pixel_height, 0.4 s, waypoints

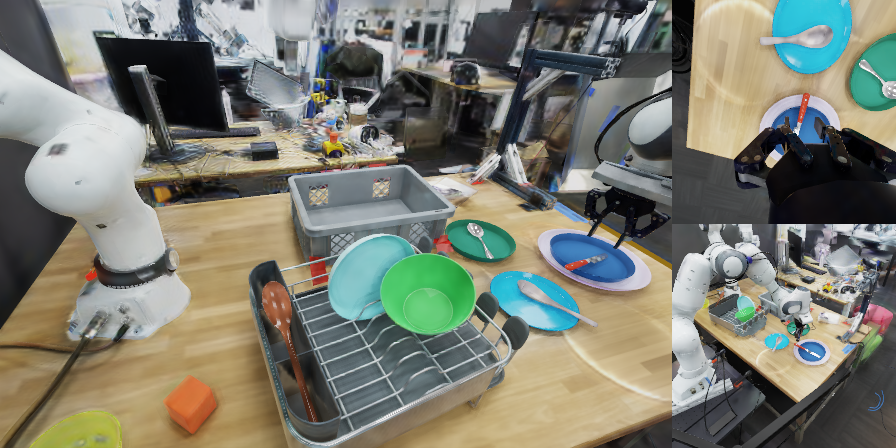R 606 418 585, -3 100 1, -59 -3 81, 47. Camera 545, 1 56 83, 100 -2 0

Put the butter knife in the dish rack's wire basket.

R596246079498514497493
